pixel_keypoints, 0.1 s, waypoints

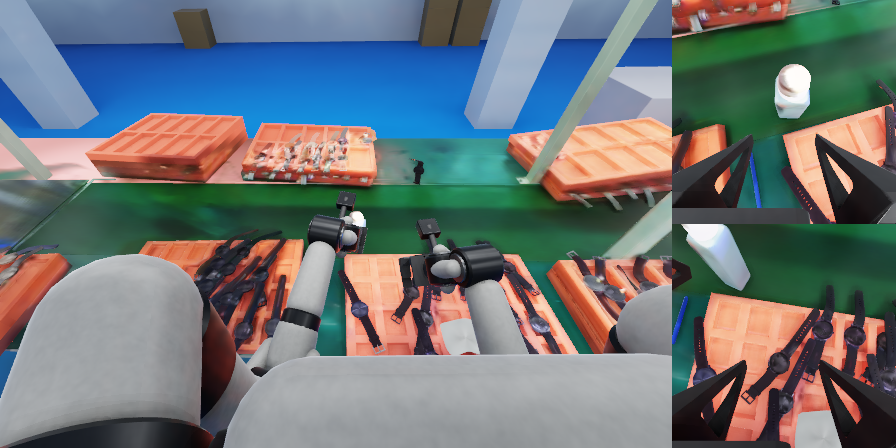R 208 113 668, -7 19 98, 99 -12 9, 89. L 25 35 748, 19 8 98, 96 19 -20, 76. Base. Camera 683, -2 -70 -72

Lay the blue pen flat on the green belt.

R605566500562572500604564500 L491529483515535486487526484 B500500500
